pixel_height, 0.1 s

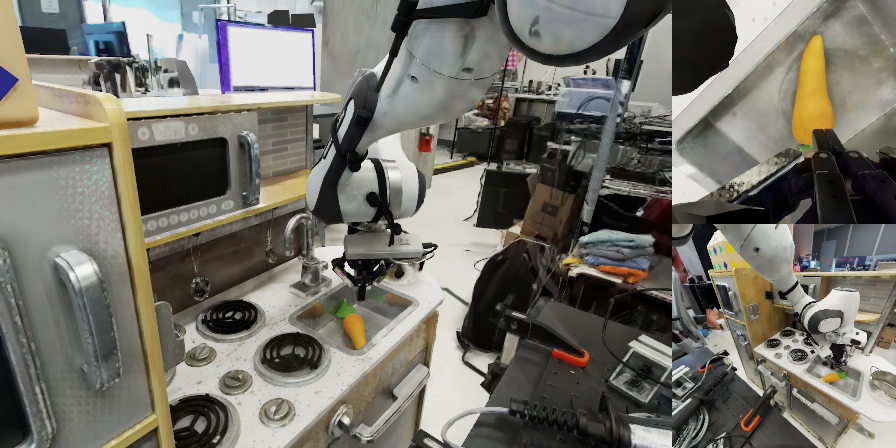R 69 440 726, -1 100 10, -99 1 -17, 0. Camera 552, 2 37 93, 100 -4 0

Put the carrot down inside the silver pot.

R358292116500500501500
